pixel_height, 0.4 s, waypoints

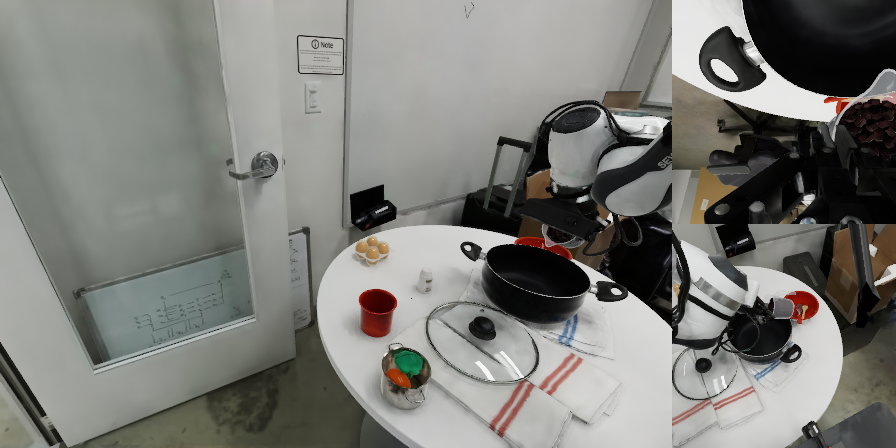R 584 374 683, 48 83 27, -50 0 87, 4. Camera 595, 1 46 89, 100 -2 0

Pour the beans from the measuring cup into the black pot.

R578236218500500499496
